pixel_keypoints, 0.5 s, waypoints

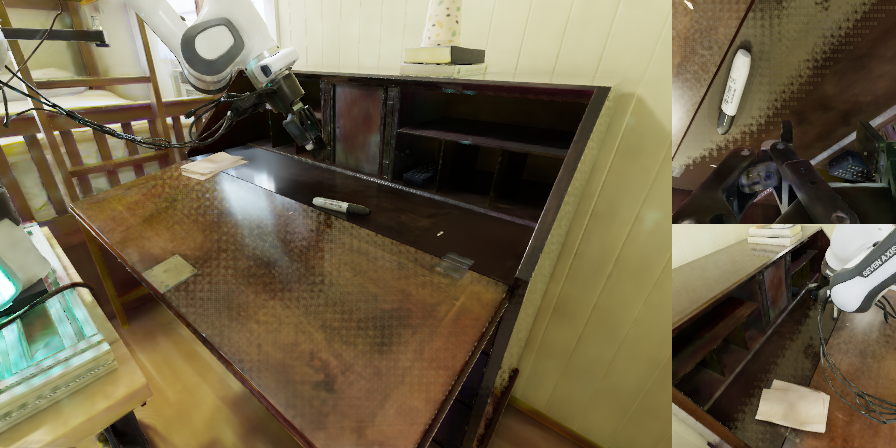R -37 -167 738, 53 78 33, 18 -48 86, 47. Camera 299, 0 -88 -47

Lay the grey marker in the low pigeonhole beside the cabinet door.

R447341481469422462483412453
